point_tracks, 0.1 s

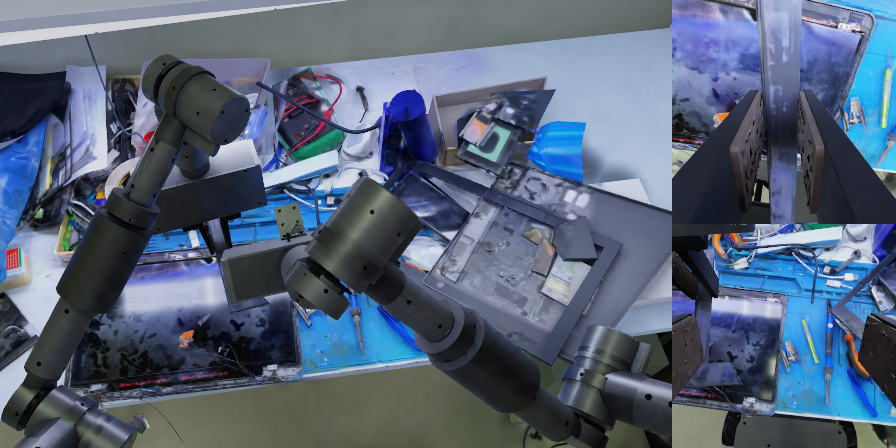R -54 28 762, -14 -7 99, 97 -21 12, 78. L -163 22 875, 2 55 83, 95 -26 15, 16. Camera 912, 0 -50 -86
0: (299.3, 259.8, 0.643)
1: (251.4, 255.7, 0.756)
2: (330.9, 238.6, 0.767)
10: (201.7, 187.6, 0.776)
11: (231.3, 236.3, 0.878)
12: (205.8, 243.2, 0.873)

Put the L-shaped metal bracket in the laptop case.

0: (299.4, 259.7, 0.643)
1: (251.5, 255.6, 0.756)
2: (331.0, 238.5, 0.768)
10: (235.9, 164.7, 0.756)
11: (259.8, 218.8, 0.857)
12: (238.4, 223.9, 0.853)
